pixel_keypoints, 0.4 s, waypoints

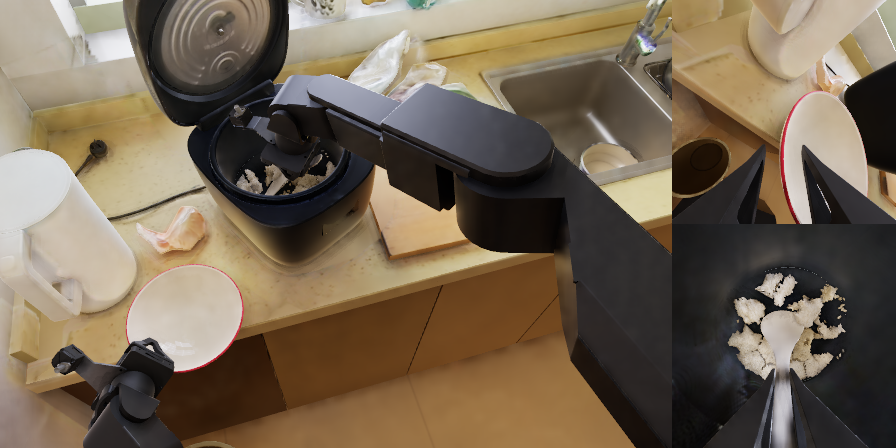R -73 -90 816, -11 43 90, 40 -80 44, 16. L -292 199 733, -21 -27 94, 59 -80 -9, 41. Camera 773, 0 -56 -83

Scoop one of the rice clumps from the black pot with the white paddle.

R457354499451428501456414493 L294768500319674500299716500
